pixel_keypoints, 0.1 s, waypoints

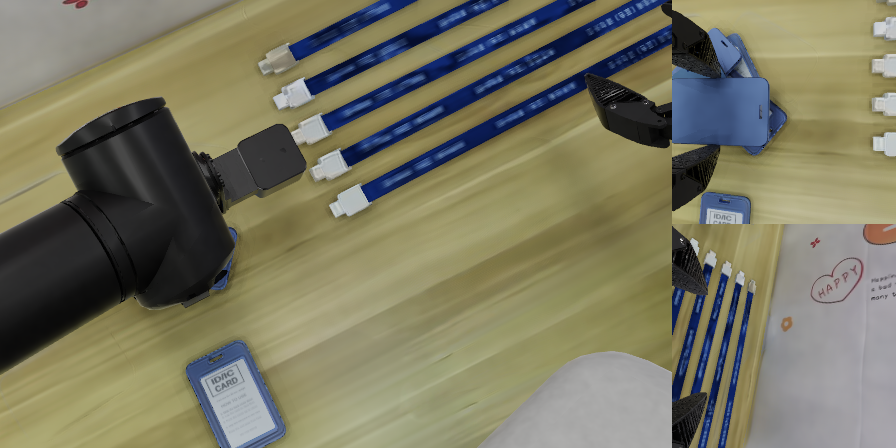R 241 -158 831, -57 -45 68, 73 -65 18, 92. L -166 26 975, -10 17 98, 47 88 -10, 68. Camera 1020, 0 -21 -98

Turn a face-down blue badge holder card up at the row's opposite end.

R869332517713320499790221522 L315493477372580473330491484
